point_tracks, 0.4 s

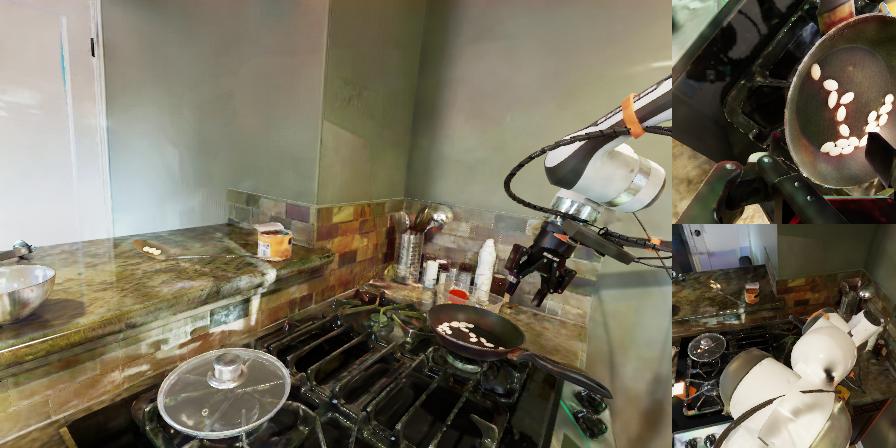R 399 156 719, -41 90 15, -91 -40 -14, 65. Camera 425, 8 -98 -19
0: (552.0, 247.5, 0.701)
1: (539.6, 304.6, 0.725)
2: (506.5, 290.0, 0.713)

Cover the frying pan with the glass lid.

0: (504.3, 237.0, 0.645)
1: (500.0, 299.1, 0.674)
2: (459.7, 287.9, 0.653)
